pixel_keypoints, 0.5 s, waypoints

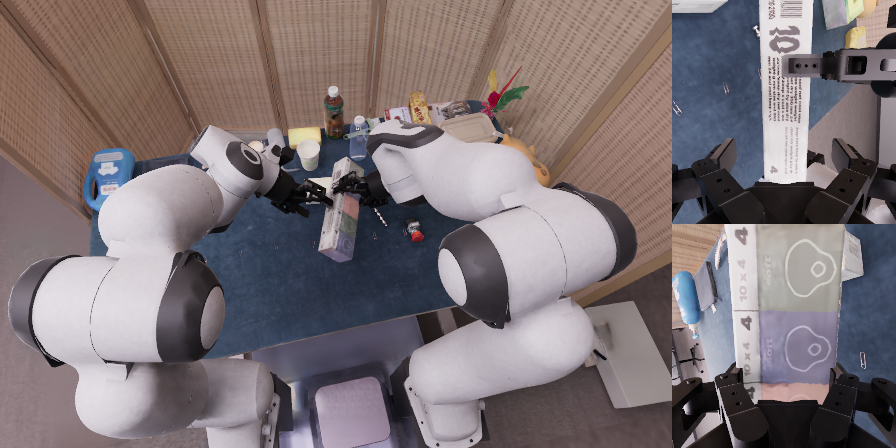R 29 -70 1067, -68 24 69, 72 41 56, 62. L -45 -36 998, 71 41 57, 69 -24 -69, 85. Camera 1101, -2 -46 -89

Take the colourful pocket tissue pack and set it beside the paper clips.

R544440500505456511516466489 L464463535513486533485501531
